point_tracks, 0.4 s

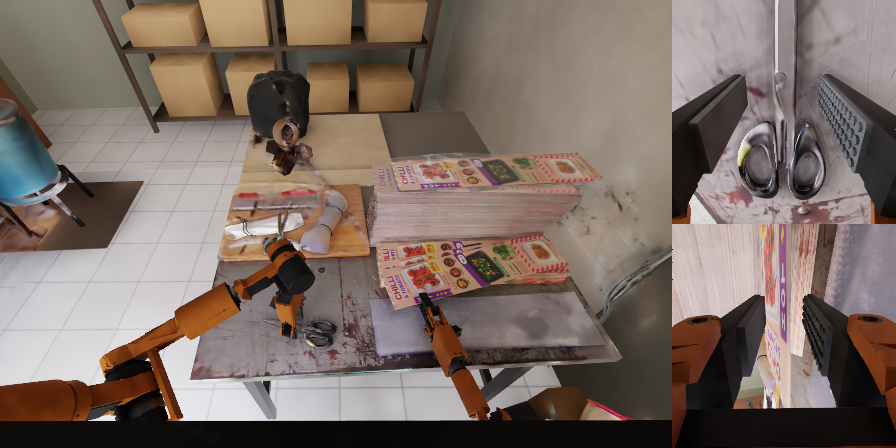R 238 212 868, -16 -56 82, 6 82 57, 26. L -107 273 858, 0 68 74, 24 -71 66, 48. Base. Camera 834, 0 -68 -74
0: (442.8, 339.6, 0.771)
1: (424.6, 296.1, 0.855)
2: (423.0, 307.6, 0.882)
10: (291.4, 303.6, 0.769)
11: (299.8, 314.4, 0.880)
12: (291.7, 337.7, 0.835)
base: (0.000, 0.000, 0.000)

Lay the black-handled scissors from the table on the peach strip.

0: (442.6, 339.3, 0.771)
1: (424.5, 295.8, 0.856)
2: (422.9, 307.4, 0.882)
10: (291.5, 304.1, 0.770)
11: (297.5, 321.5, 0.867)
12: (294.3, 330.7, 0.850)
